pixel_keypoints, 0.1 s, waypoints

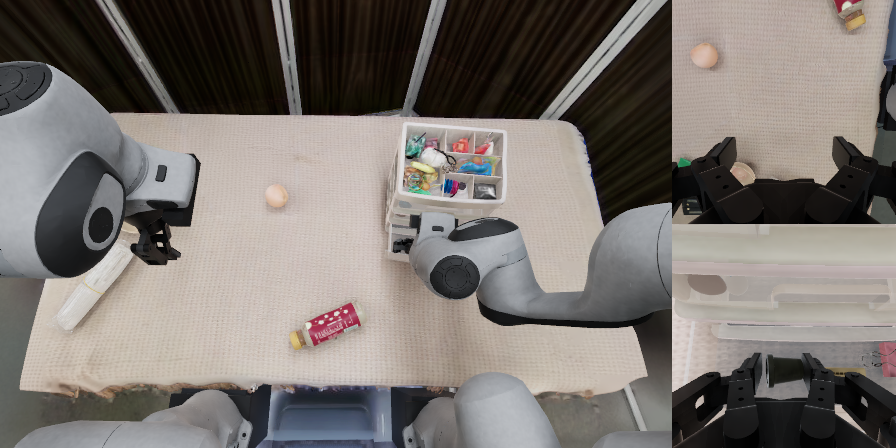R 195 48 868, 5 -10 99, 100 9 -4, 37. L -258 6 590, 1 35 94, -1 94 -35, 85. Camera 860, -1 -36 -93

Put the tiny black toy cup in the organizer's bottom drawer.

R591545497568528497594532496
